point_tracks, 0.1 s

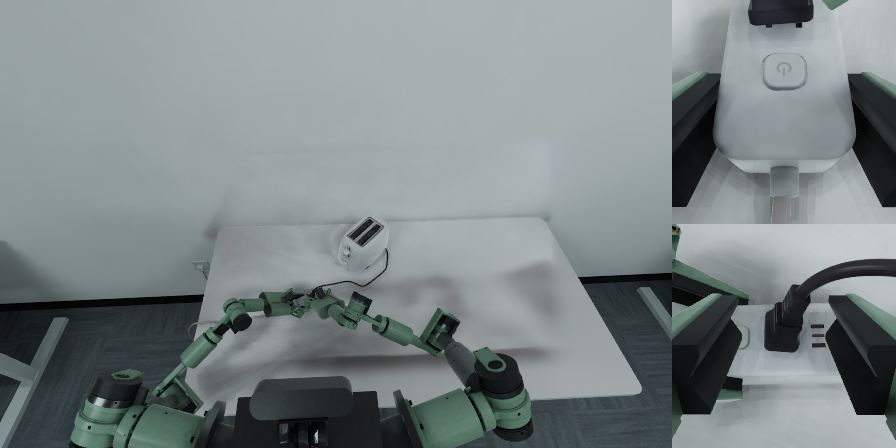R -87 281 1322, -38 -6 92, 88 -33 34, 40. L -130 319 1357, 66 13 74, 48 69 -55, 49. Camera 1272, 2 -64 -77
0: (324.7, 303.4, 1.211)
1: (307.3, 297.9, 1.311)
2: (320.9, 291.8, 1.332)
10: (281.0, 303.6, 1.268)
11: (307.7, 309.4, 1.338)
12: (300.6, 295.6, 1.376)

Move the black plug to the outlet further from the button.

0: (324.5, 303.0, 1.215)
1: (307.1, 297.6, 1.316)
2: (320.8, 291.4, 1.336)
10: (281.0, 303.6, 1.268)
11: (307.1, 308.2, 1.341)
12: (301.1, 296.7, 1.372)
